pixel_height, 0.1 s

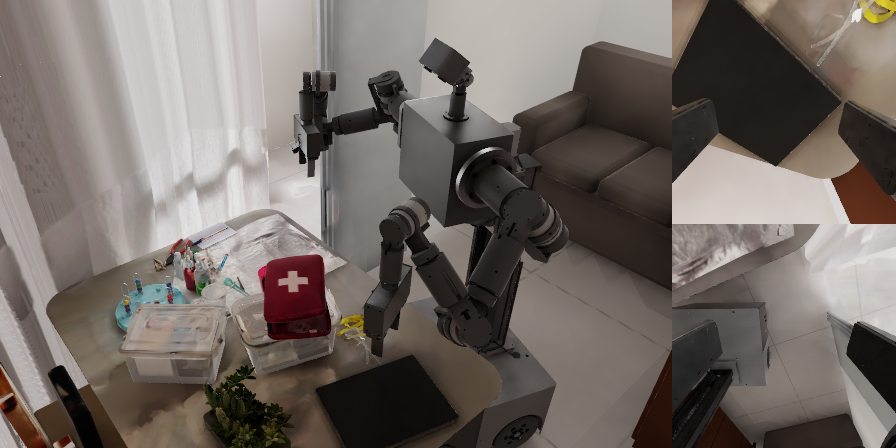R -99 944 1723, -2 100 0, -32 -1 95, 86. L 111 947 934, -1 100 3, 46 -2 89, 82. Camera 1120, 0 56 83, 100 0 0

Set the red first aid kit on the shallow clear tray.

R304171175488512501500 L380335186498519509483
